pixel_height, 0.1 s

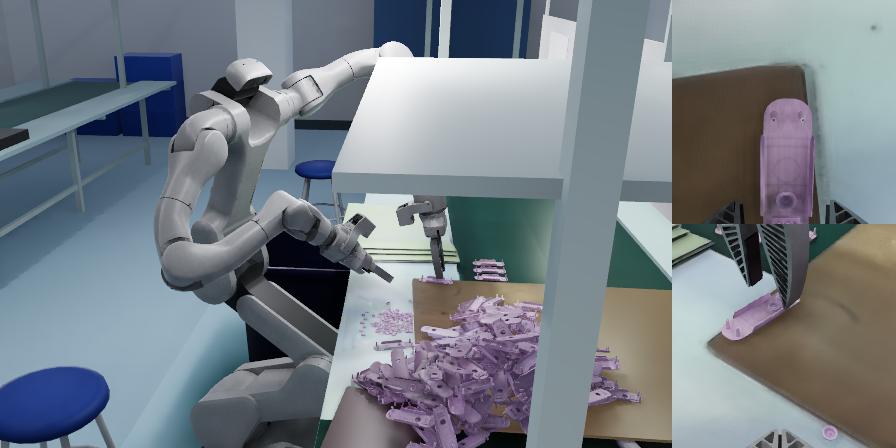R 140 742 1613, 66 64 39, 51 0 -86, 0. L 294 765 1715, 19 98 -5, 24 0 97, 42. Base. Camera 809, 0 34 94, 100 0 0

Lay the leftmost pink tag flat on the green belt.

R389278067 L439270043500500500501 B500500500
